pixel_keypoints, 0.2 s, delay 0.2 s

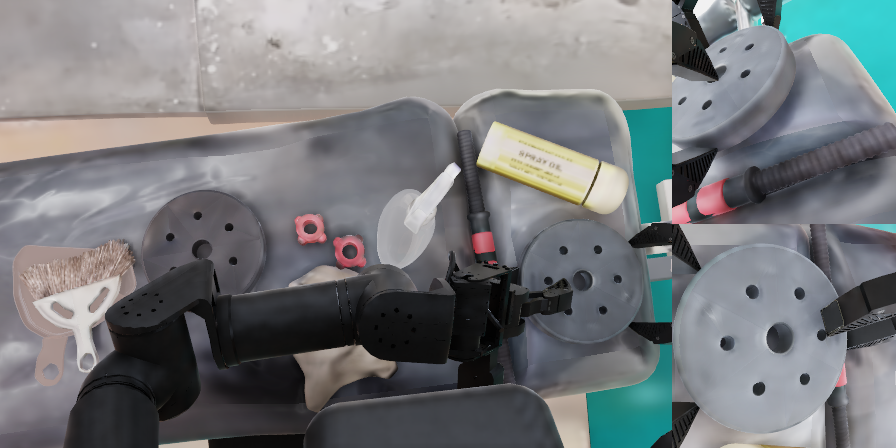R 417 89 1104, -57 10 81, 5 -99 16, 108. L 282 82 1058, 61 -14 78, -79 -19 58, 63. Camera 1085, 0 -20 -98

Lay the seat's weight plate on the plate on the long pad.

R862578439779648443782509439 L679607422696570426751595423
